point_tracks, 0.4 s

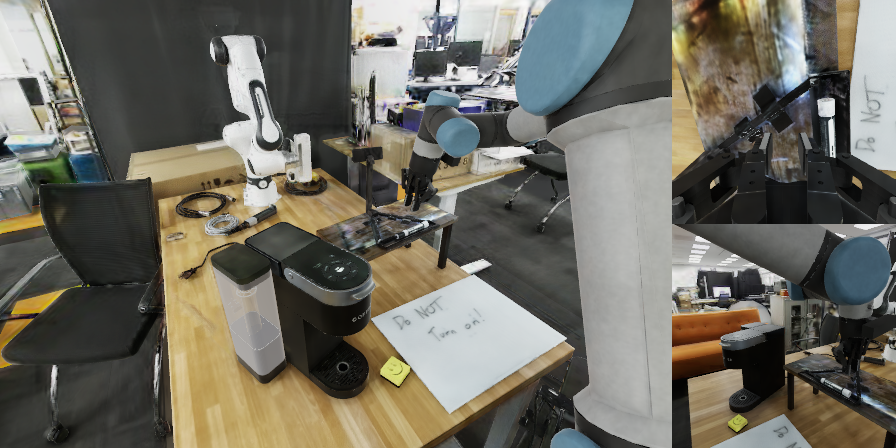R 218 -61 934, -12 81 58, 45 57 -69, 25. Camera 682, -3 -87 -49
0: (423.5, 164.8, 0.864)
1: (407.2, 198.9, 0.949)
2: (416.6, 207.0, 0.918)

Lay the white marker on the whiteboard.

0: (410.1, 165.3, 0.858)
1: (404.1, 205.8, 0.922)
2: (415.8, 209.8, 0.887)
